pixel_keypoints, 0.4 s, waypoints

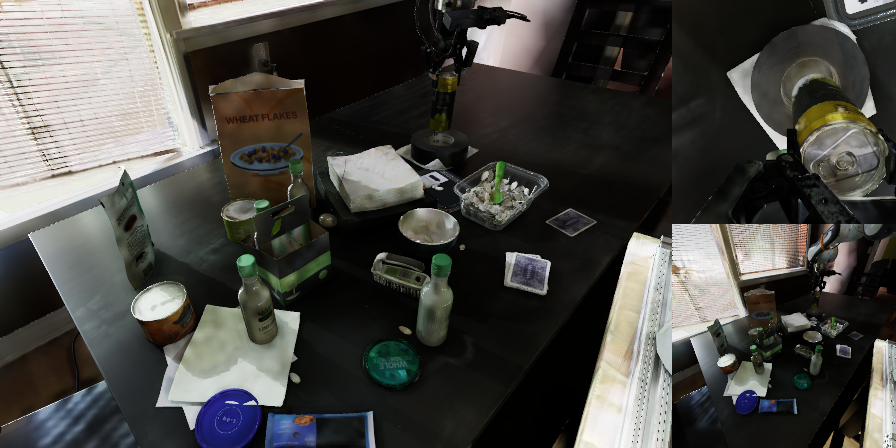R 276 -355 1015, 5 80 60, -97 19 -17, 54. Camera 540, -5 -80 -60

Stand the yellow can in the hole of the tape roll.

R613232517614305513602308520
